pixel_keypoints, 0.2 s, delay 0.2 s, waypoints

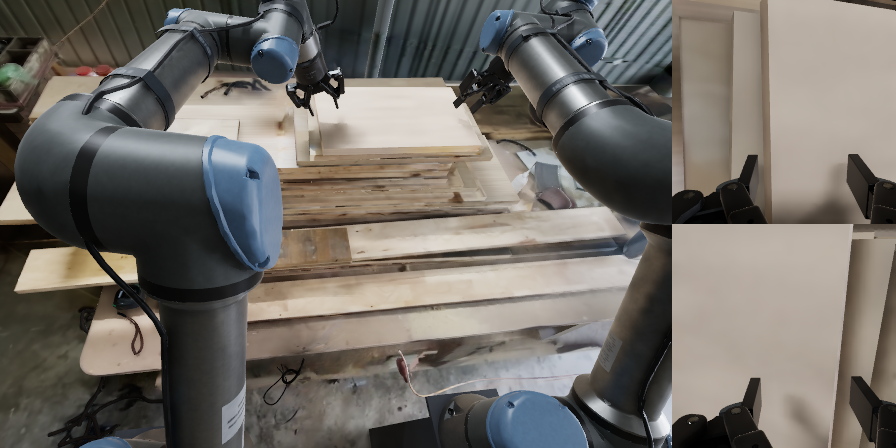R 357 -325 886, -45 44 78, 88 5 47, 62. L -31 -303 836, 23 38 90, 96 -25 -14, 62. Camera 849, 9 -56 -82

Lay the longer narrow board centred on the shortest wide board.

R670260477621308477644320482 L473256472501308476474321475
